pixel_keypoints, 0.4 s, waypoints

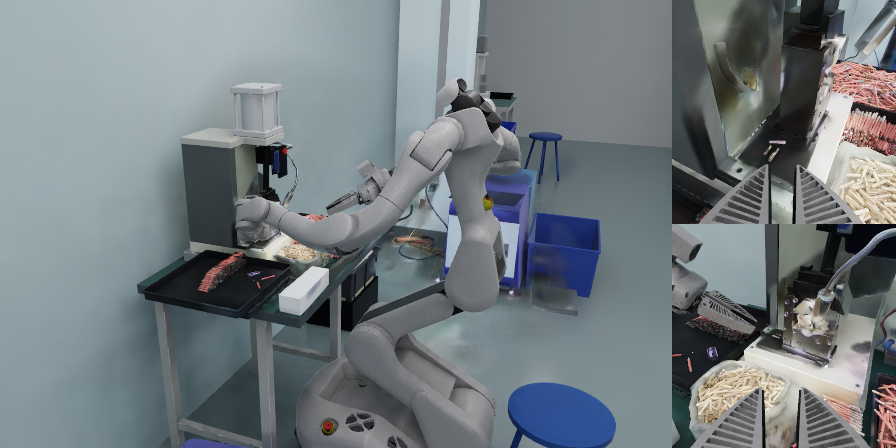R -18 -50 2076, -88 46 11, -8 -37 93, 30. L -267 46 2012, -4 22 97, 100 -4 5, 20. Camera 825, 0 -94 -34

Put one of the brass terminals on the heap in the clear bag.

R541452510512478510512471515 L416507516424518515415518515
